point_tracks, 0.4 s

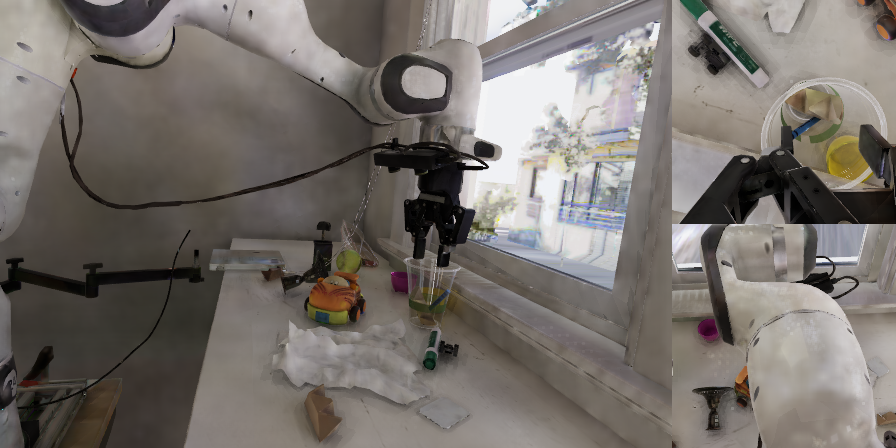R 162 58 665, -9 99 13, -52 -16 84, 53. Camera 255, 8 -99 -14
0: (439.4, 187.7, 0.650)
1: (446.9, 263.0, 0.635)
2: (415.7, 253.0, 0.696)

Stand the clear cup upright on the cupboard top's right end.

0: (437.3, 211.3, 0.656)
1: (446.1, 286.4, 0.641)
2: (414.9, 274.6, 0.703)
